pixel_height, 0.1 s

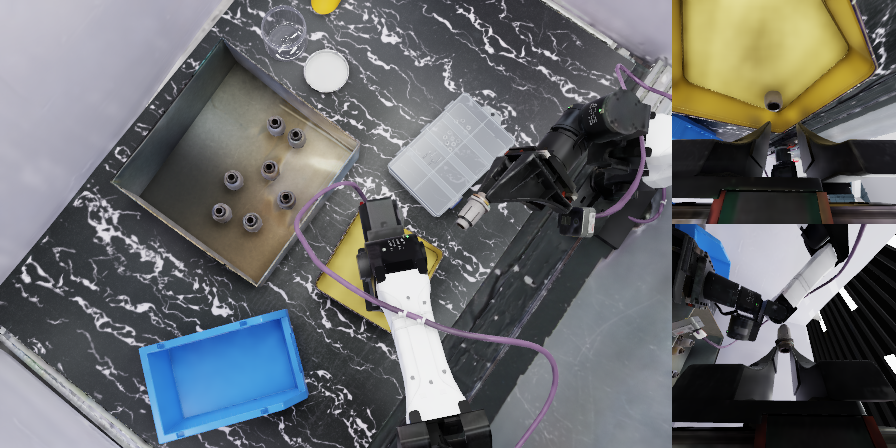R 207 731 136, -65 -12 -75, 39 -90 -20, 21. L 102 956 2, 12 99 -6, 98 -11 14, 43. Camera 1027, 0 99 14, 100 0 0

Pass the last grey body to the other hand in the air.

R498201307505496506479 L389298056500503506501
